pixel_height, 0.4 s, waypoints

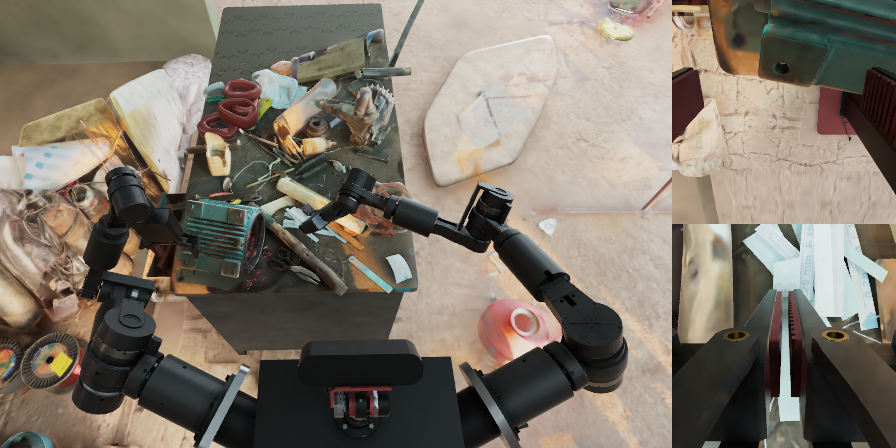R -123 1167 680, -38 86 33, 71 4 70, 4. L -449 1033 510, -1 100 1, 100 1 2, 86. Camera 1213, -1 86 51, 100 2 0

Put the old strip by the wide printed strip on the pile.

R300221048506502502498 L180256180500500500500
